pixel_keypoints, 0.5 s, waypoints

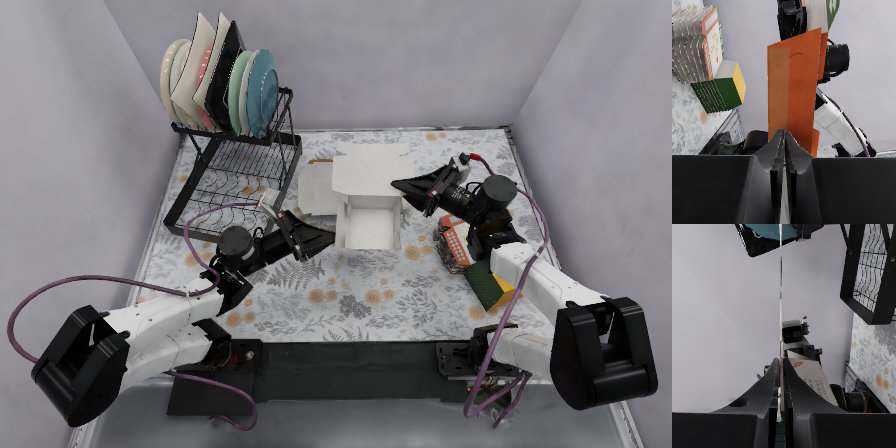R 130 -84 706, -79 -53 32, 0 52 85, 2. L -6 22 694, 87 -45 18, -1 -37 -93, 0. Camera 849, -2 -52 -86

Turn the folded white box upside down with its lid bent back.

R613484500563436504561444496 L446553493497506490497513498
